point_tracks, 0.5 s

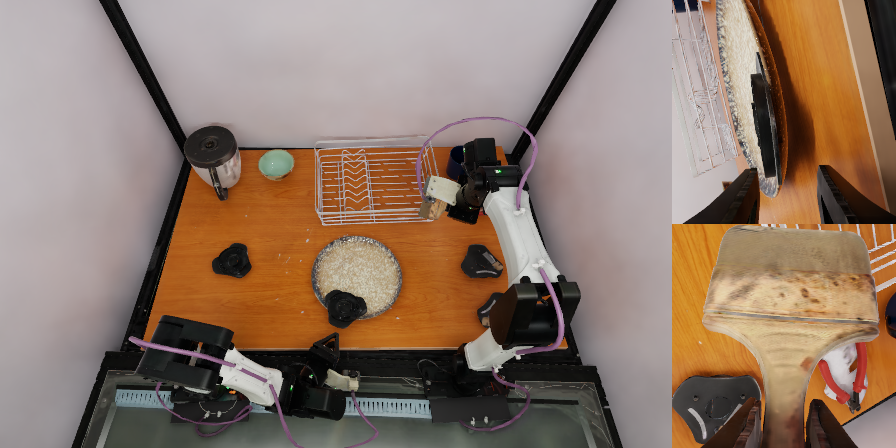R 298 -44 908, 2 14 99, 32 -94 13, 18. L -8 291 909, 41 -49 77, -19 78 59, 26. Camera 967, -2 -54 -84
0: (473.4, 195.5, 0.789)
1: (454.0, 213.4, 0.905)
2: (458.3, 199.0, 0.910)
10: (310.5, 380.8, 0.816)
11: (331.2, 346.8, 0.923)
12: (334.8, 335.8, 0.895)

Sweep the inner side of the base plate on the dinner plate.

0: (473.4, 195.5, 0.789)
1: (455.0, 209.9, 0.906)
2: (457.2, 202.4, 0.909)
10: (311.6, 380.0, 0.813)
11: (332.5, 344.8, 0.917)
12: (335.4, 334.0, 0.889)
